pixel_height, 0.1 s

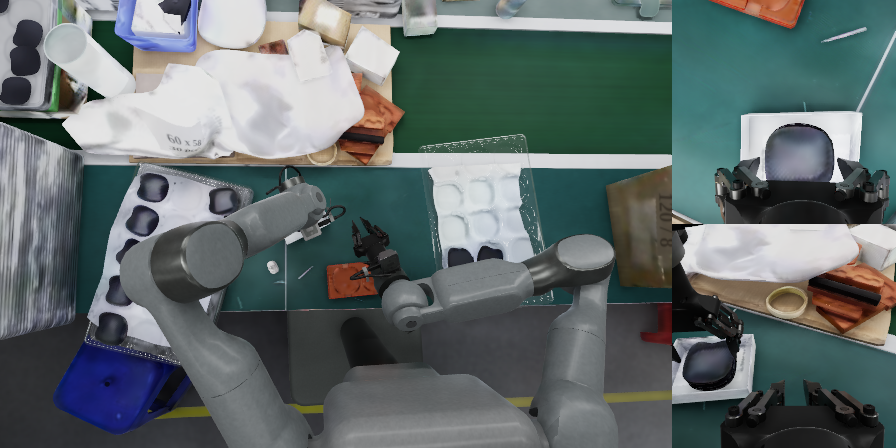R 111 1021 88, -26 73 63, 92 0 38, 23. L -39 1080 106, 0 100 0, -90 0 -43, 89. Camera 1128, 5 100 8, 100 -5 0

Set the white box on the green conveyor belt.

R358221107500500500501 L301216074500500500501
